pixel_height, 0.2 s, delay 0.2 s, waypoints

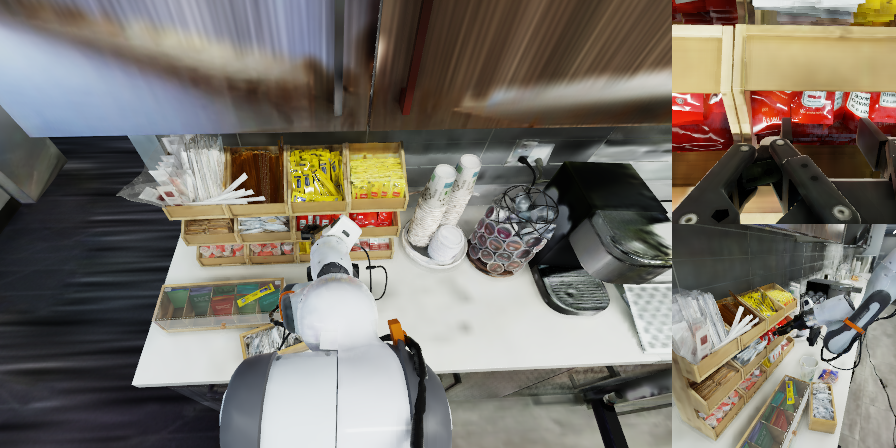R -25 730 568, -7 54 84, -100 0 -8, 52. Camera 943, 1 79 61, 100 -1 0

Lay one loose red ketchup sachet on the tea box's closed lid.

R326219188505501500500
